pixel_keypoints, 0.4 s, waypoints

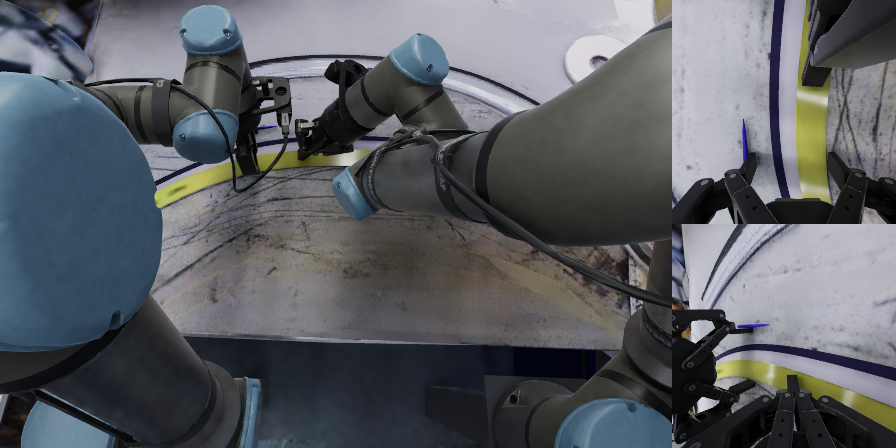R -62 -135 825, -60 29 75, 80 16 58, 0. L -160 -139 843, 3 37 93, 12 92 -37, 87. Camera 752, -2 -33 -95

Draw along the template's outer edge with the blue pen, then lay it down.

L403333504419426502417353505
